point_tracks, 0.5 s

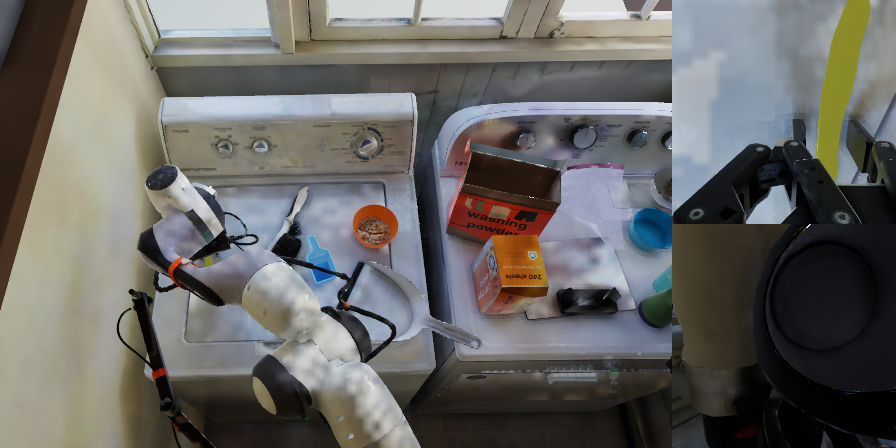R -331 73 1345, 6 49 87, -95 31 -10, 33. Camera 1239, 0 -47 -88
0: (193.8, 230.2, 1.241)
1: (217.8, 249.2, 1.348)
2: (197.7, 255.6, 1.342)

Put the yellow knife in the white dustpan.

0: (192.3, 230.1, 1.245)
1: (209.9, 250.2, 1.352)
2: (202.4, 252.7, 1.350)
